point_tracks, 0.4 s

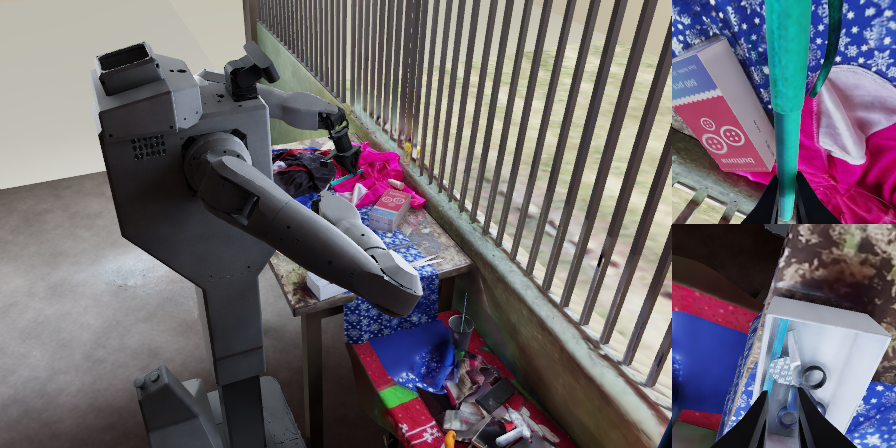R -20 132 1856, 3 85 53, -65 -39 66, 18. L 59 -180 2194, 33 80 50, -65 -19 73, 10. Camera 1437, 0 -83 -56
0: (327.7, 234.6, 1.793)
1: (333.2, 271.9, 1.844)
2: (325.0, 266.3, 1.869)
10: (341.9, 141.6, 2.134)
11: (350.1, 171.2, 2.205)
12: (356.0, 172.3, 2.183)

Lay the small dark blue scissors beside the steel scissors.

0: (326.4, 240.2, 1.802)
1: (332.2, 277.2, 1.853)
2: (324.0, 271.6, 1.878)
10: (341.9, 141.6, 2.134)
11: (351.1, 171.4, 2.202)
12: (355.0, 172.1, 2.187)
